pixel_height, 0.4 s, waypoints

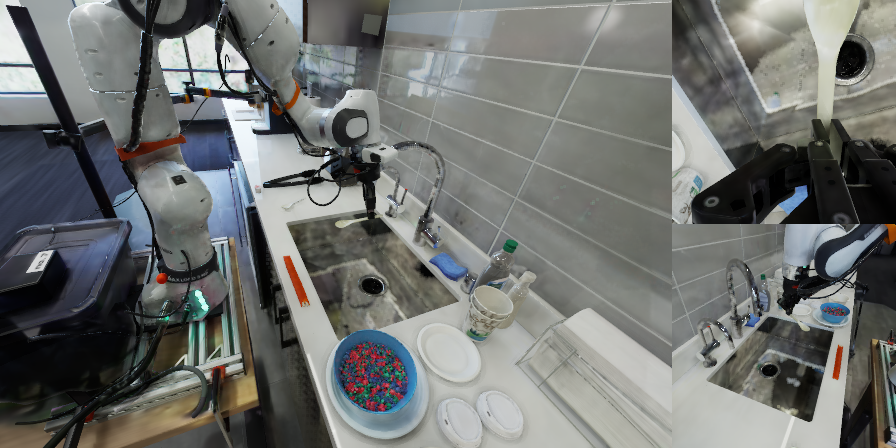R 135 443 707, 19 97 -15, 3 15 99, 10. Camera 634, 4 57 82, 100 -7 0

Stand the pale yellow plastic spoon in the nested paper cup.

R419230228507513481490
